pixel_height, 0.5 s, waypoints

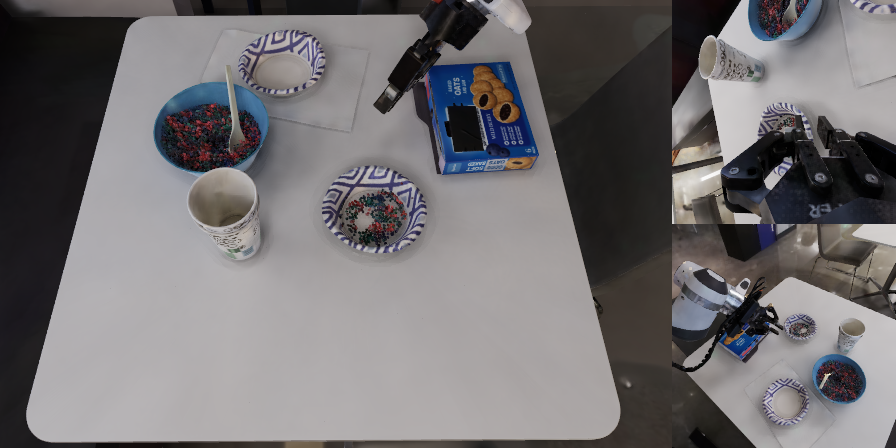R 71 548 475, -59 70 -40, 31 65 69, 24. Camera 669, 0 89 45, 100 0 0

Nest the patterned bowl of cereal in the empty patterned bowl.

R380131093507471509501
